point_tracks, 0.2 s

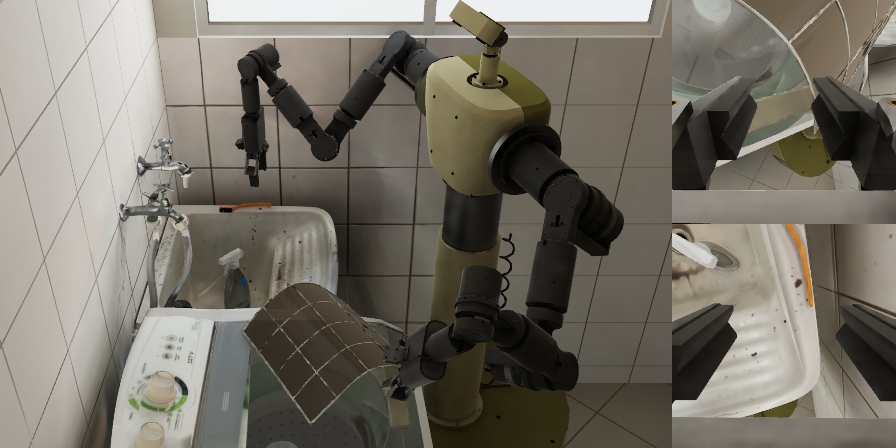R -217 -135 2230, 2 77 64, 20 -63 75, 64. L 103 271 1453, -29 35 89, 20 -89 41, 38. Camera 1560, 0 -83 -56
0: (255.1, 140.1, 2.153)
1: (254.4, 184.8, 2.198)
2: (262.6, 167.3, 2.261)
10: (416.8, 359.5, 1.346)
11: (394.7, 357.0, 1.465)
12: (389.4, 387.5, 1.442)

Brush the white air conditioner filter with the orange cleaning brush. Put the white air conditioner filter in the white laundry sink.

0: (253.1, 142.1, 2.161)
1: (253.4, 186.5, 2.206)
2: (260.0, 169.0, 2.269)
10: (419.7, 371.3, 1.340)
11: (392.7, 357.7, 1.458)
12: (387.9, 390.2, 1.442)
